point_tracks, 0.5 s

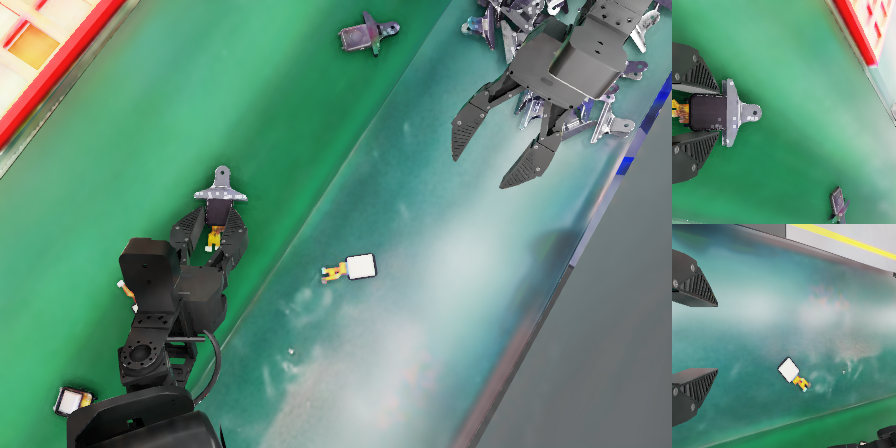R 179 -71 618, -31 63 71, -84 -53 10, 59. L -163 -6 690, 4 -62 78, 100 4 -1, 37. Camera 707, 0 -19 -98
0: (542.1, 84.1, 0.533)
1: (511.4, 182.4, 0.614)
2: (454.9, 148.6, 0.623)
10: (193.7, 282.7, 0.596)
11: (237.3, 220.9, 0.690)
12: (195.3, 219.0, 0.691)

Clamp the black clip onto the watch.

0: (542.1, 84.1, 0.533)
1: (511.6, 182.5, 0.614)
2: (454.7, 148.5, 0.623)
10: (195.7, 282.7, 0.606)
11: (234.9, 222.0, 0.700)
12: (201.3, 220.4, 0.701)
